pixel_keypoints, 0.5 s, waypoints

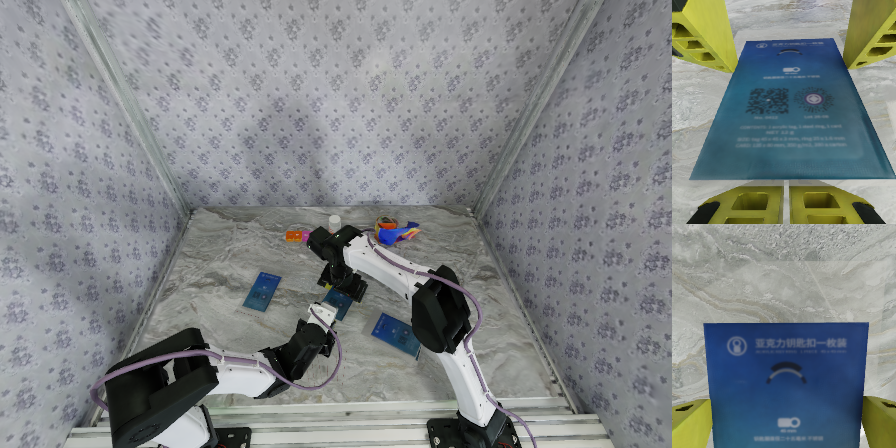R 18 196 822, 4 62 78, 89 33 -30, 75. L -22 261 782, 39 -27 88, 89 35 -28, 0. Camera 811, 1 -68 -73

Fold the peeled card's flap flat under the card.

R508561500496584498522602502 L466692482491651485484646485
